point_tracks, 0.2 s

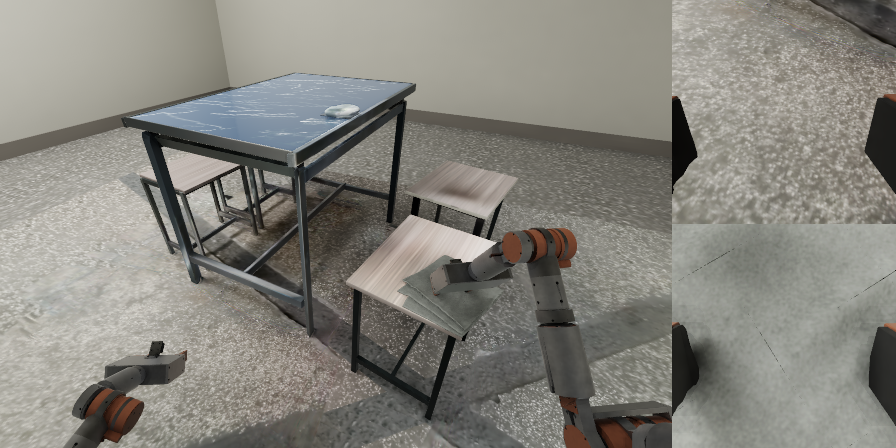R 287 160 797, -6 43 90, 99 -8 11, 72. L -453 360 866, -1 13 99, 100 -3 1, 72. Base. Camera 601, 0 -83 -56
0: (472.8, 274.5, 0.689)
1: (433.5, 290.1, 0.792)
2: (468.7, 286.4, 0.802)
10: (142.6, 371.7, 0.747)
11: (185.9, 356.4, 0.867)
12: (151.8, 357.5, 0.866)
base: (0.000, 0.000, 0.000)

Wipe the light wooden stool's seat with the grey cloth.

0: (469.2, 271.2, 0.697)
1: (430.6, 287.3, 0.800)
2: (465.3, 283.7, 0.810)
10: (142.6, 371.6, 0.747)
11: (185.8, 356.4, 0.867)
12: (151.9, 357.5, 0.866)
